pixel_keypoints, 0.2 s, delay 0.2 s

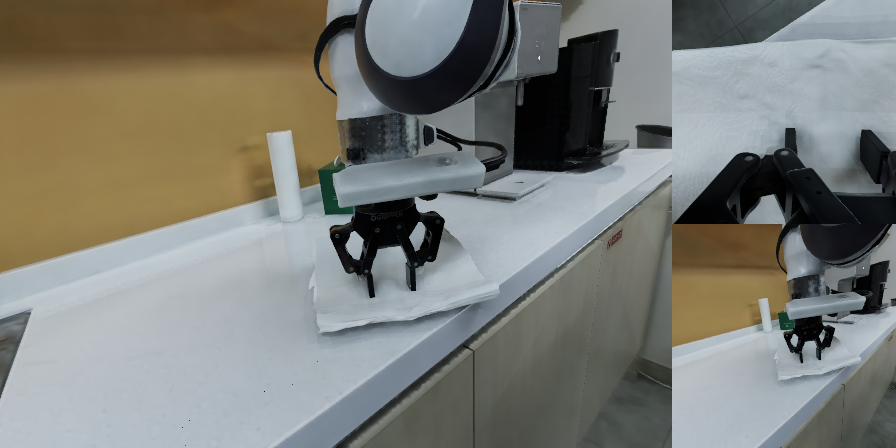R 72 83 434, 13 94 33, -99 15 -2, 46. Camera 242, -14 -94 -32

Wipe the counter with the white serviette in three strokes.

R582459614607573603566582603
